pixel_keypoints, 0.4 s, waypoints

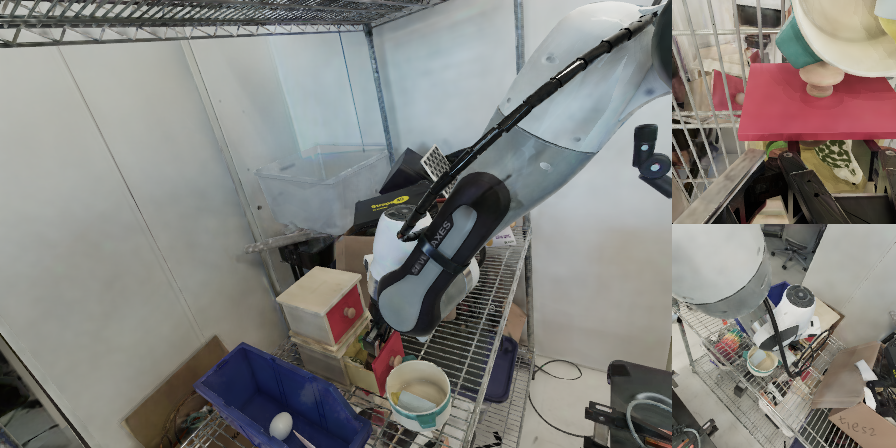R 95 269 722, -6 84 54, -55 42 -72, 44. Camera 615, -25 -90 -36

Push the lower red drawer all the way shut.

R557627482554669484543697491
